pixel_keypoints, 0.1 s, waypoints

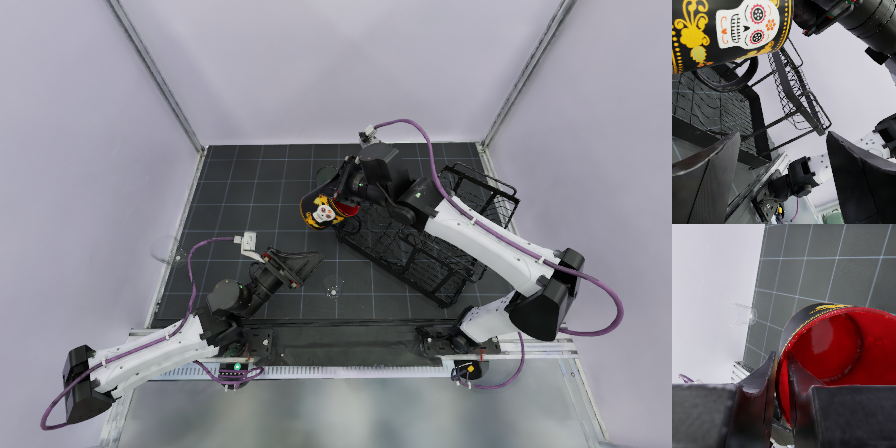R -24 -81 675, -63 -32 71, 69 18 70, 7. L -48 70 651, 67 -72 18, 24 -2 -97, 68. Camera 856, -2 -50 -87

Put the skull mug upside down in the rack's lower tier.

R539452465492427439496431437 L446601502486545500479538490
